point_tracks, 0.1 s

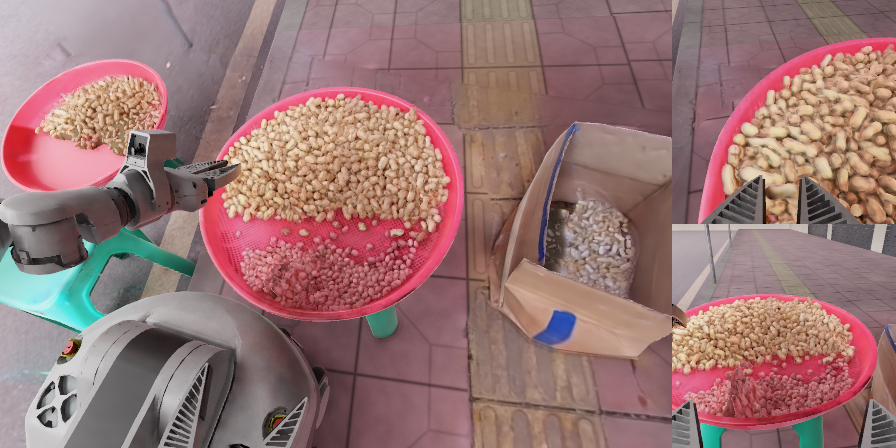R -99 199 413, 32 -63 71, 95 19 -26, 119. L -214 -113 691, 38 -36 86, 92 26 -30, 25. Camera 1054, -14 -46 -88
0: (190.3, 513.2, 0.327)
1: (203.3, 372.9, 0.431)
2: (306.6, 409.8, 0.394)
10: (184.0, 182.8, 0.589)
11: (238.5, 170.0, 0.685)
12: (220.0, 165.3, 0.698)

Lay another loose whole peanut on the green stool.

10: (147.6, 173.4, 0.567)
11: (213.6, 165.4, 0.658)
12: (198.1, 158.0, 0.673)
